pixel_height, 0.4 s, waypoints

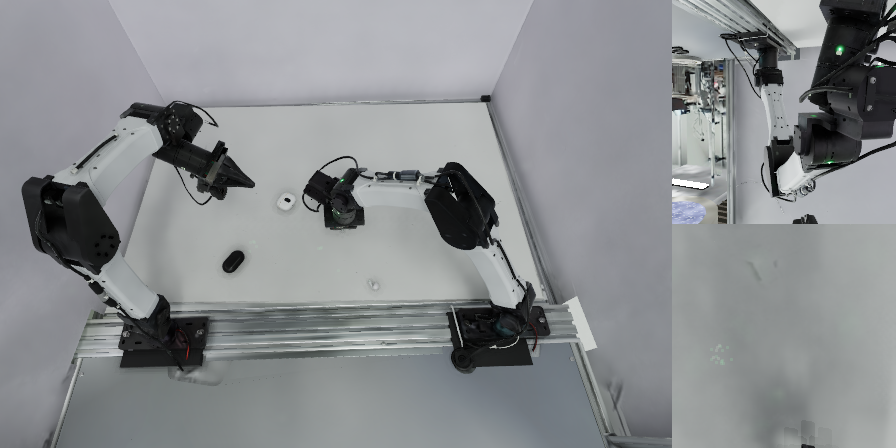R 7 855 487, -1 96 27, 100 -1 7, 18. L -199 614 448, 89 39 -24, 27 -1 96, 0. Camera 876, -1 87 49, 100 2 0

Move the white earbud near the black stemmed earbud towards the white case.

R325227040500483501487 L248183262500500500501
